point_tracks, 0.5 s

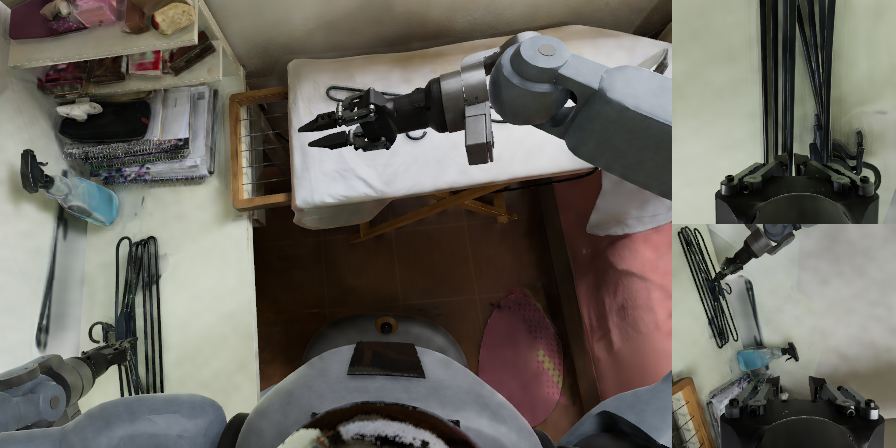R -37 -127 598, -93 14 34, -37 -45 -81, 31. L -443 254 906, 7 -7 100, -98 18 8, 8. Camera 869, -11 -23 -97
0: (391.6, 117.1, 0.557)
1: (317.8, 147.0, 0.619)
2: (303.0, 125.0, 0.578)
10: (98.3, 362.2, 0.787)
11: (127.3, 341.0, 0.907)
12: (139.3, 339.0, 0.905)

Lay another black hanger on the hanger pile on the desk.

0: (391.6, 117.1, 0.557)
1: (317.8, 147.0, 0.619)
2: (302.9, 124.8, 0.577)
10: (105.3, 362.1, 0.806)
11: (134.5, 341.4, 0.927)
12: (142.9, 340.0, 0.925)
